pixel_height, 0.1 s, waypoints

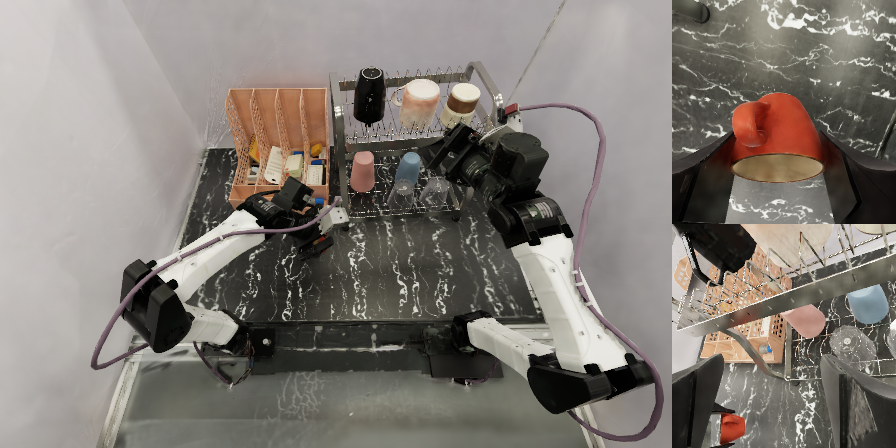R 210 468 454, -26 22 94, 83 55 10, 80. L -75 702 359, 52 84 17, 26 3 -96, 63. Camera 849, -2 86 51, 100 3 0

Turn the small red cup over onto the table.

R450145398498500488499 L310249127492495521459
